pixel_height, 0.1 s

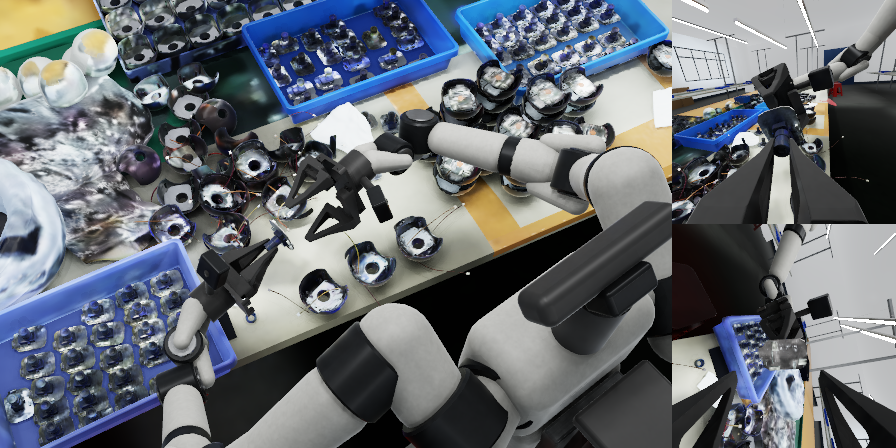R -51 1054 659, -71 15 -69, -34 -93 15, 81. L -103 1061 610, 72 -14 68, 69 9 -72, 15. Camera 1282, 0 85 53, 100 0 0

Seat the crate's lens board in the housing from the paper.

R301220228499500501500 L268248222500499500485
